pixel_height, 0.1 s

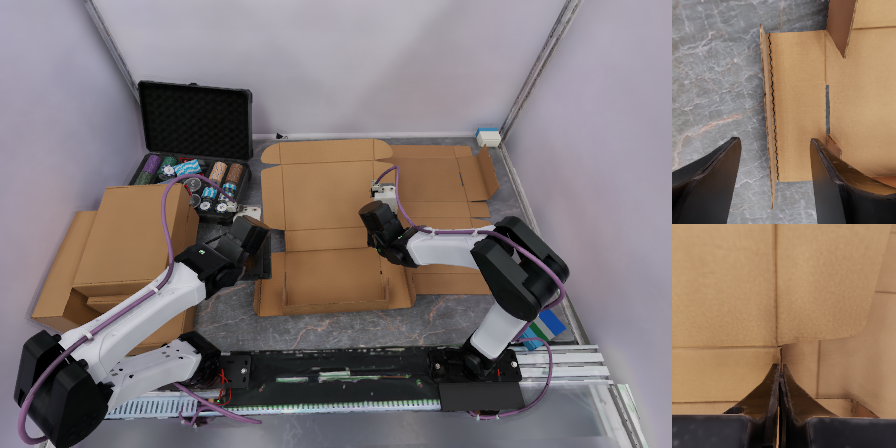R 123 817 510, -1 61 79, 100 -4 4, 1. L -181 755 371, 1 79 61, 100 -2 1, 49. Camera 866, 1 84 54, 100 -1 0

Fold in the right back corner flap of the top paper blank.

R377228059519501503499 L248259114508498504501
